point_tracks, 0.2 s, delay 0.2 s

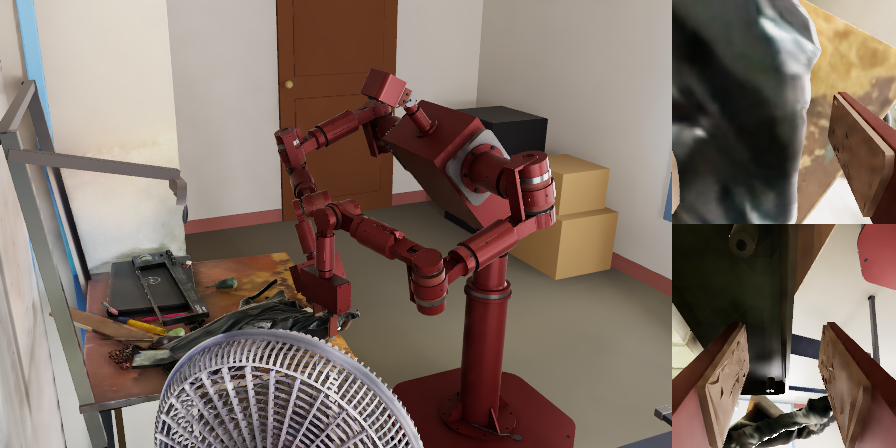R -17 230 1849, 30 95 -4, 77 -22 60, 32. L -26 254 1695, 0 94 35, 64 27 -72, 50. Base. Head 0 63. Camera 876, 0 -94 -34
0: (316.1, 266.6, 1.854)
1: (322.1, 312.0, 1.833)
2: (336.9, 306.3, 1.864)
10: (325.1, 282.7, 1.653)
11: (334.5, 332.1, 1.670)
12: (316.6, 321.5, 1.720)
base: (0.000, 0.000, 0.000)
head: (0.000, 1.099)

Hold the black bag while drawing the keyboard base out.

0: (316.2, 267.5, 1.854)
1: (322.3, 312.7, 1.834)
2: (336.7, 307.2, 1.864)
10: (324.9, 284.3, 1.655)
11: (334.1, 333.7, 1.671)
12: (316.5, 323.2, 1.721)
